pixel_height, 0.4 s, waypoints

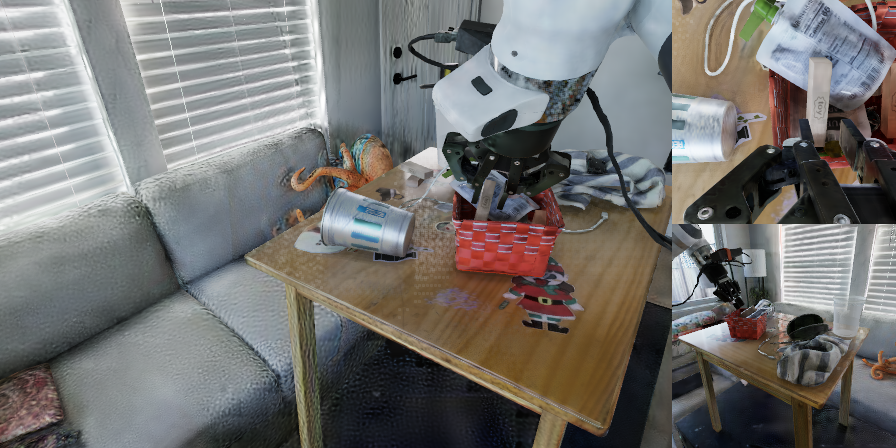R 179 233 479, 4 86 51, 92 16 -35, 28. Camera 346, -4 48 88, 100 7 0

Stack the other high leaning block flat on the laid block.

R485205090505501501501
